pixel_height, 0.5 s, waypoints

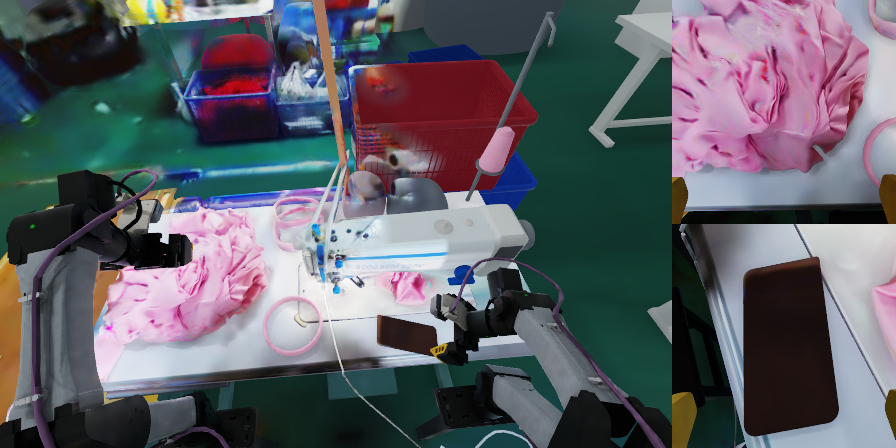R 218 737 261, -68 72 15, 27 5 96, 93. L -371 514 338, -4 90 44, 100 1 7, 93. Camera 907, -2 78 62, 100 3 0

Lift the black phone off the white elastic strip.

R433332159507495506500
